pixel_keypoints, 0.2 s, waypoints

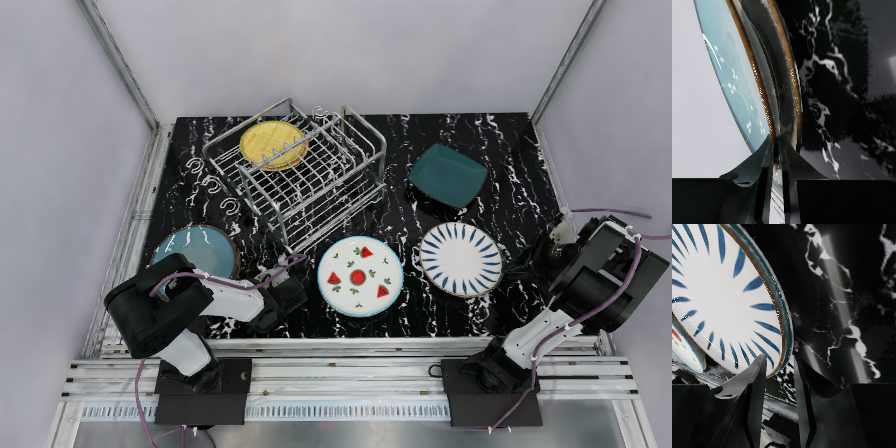R 413 108 981, -47 9 88, 73 61 32, 19. L -274 155 986, -55 -32 77, 40 70 59, 5. Camera 963, -1 -50 -86

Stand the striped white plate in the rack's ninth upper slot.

R722569500669560499680576501 L403637500386605498382597503
